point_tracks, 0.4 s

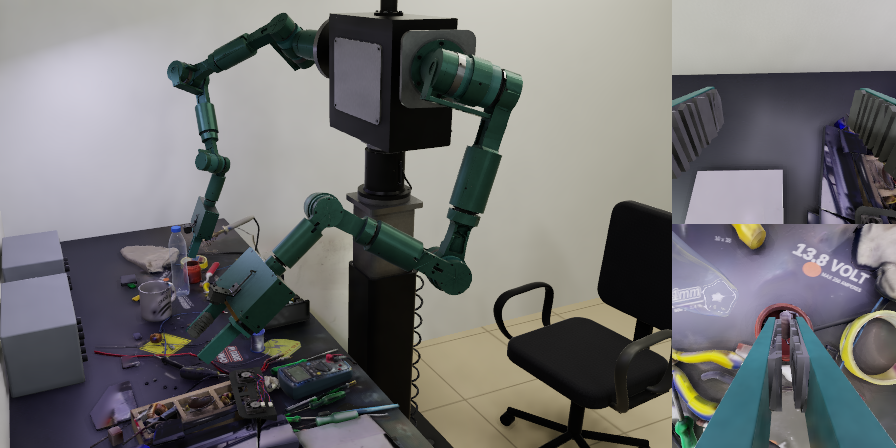R -449 90 2102, -36 91 21, -32 -33 89, 6. L -220 192 1101, -70 72 -7, -40 -30 87, 80. Base. Camera 900, 0 -94 -34
0: (204.5, 217.9, 2.076)
1: (193.0, 254.4, 2.090)
2: (192.0, 251.3, 2.113)
10: (253.5, 288.2, 1.109)
11: (195.4, 327.7, 1.144)
12: (209.2, 355.5, 1.057)
base: (0.000, 0.000, 0.000)

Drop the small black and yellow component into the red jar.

0: (204.2, 217.9, 2.075)
1: (193.0, 255.6, 2.080)
2: (191.2, 250.1, 2.122)
10: (253.5, 288.2, 1.109)
11: (195.4, 327.7, 1.144)
12: (209.0, 355.4, 1.057)
base: (0.000, 0.000, 0.001)
